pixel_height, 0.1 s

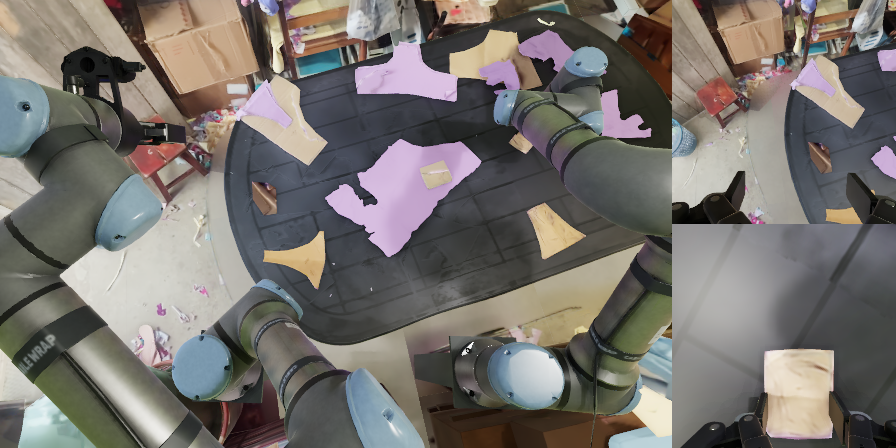R 555 1001 612, 4 100 2, -76 2 65, 55. L -316 588 359, 0 89 46, 100 1 0, 87. Camera 1026, 0 95 32, 100 0 0

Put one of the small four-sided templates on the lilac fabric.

R530133042500500500495 L153137437500500500501
